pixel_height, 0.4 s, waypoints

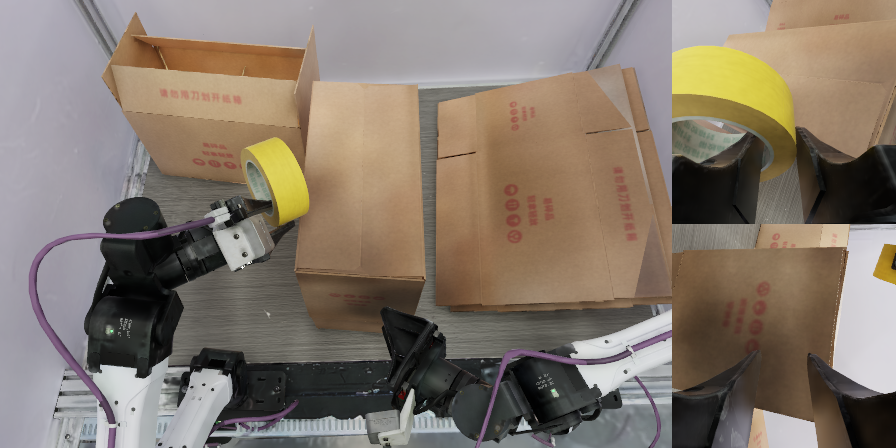R 41 676 195, -80 25 54, -13 -96 24, 40. L -99 561 316, 86 13 50, 39 48 -79, 23. Camera 963, -4 88 47, 100 5 0

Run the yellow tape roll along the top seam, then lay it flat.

R390325304499500504501 L260191406497480508477
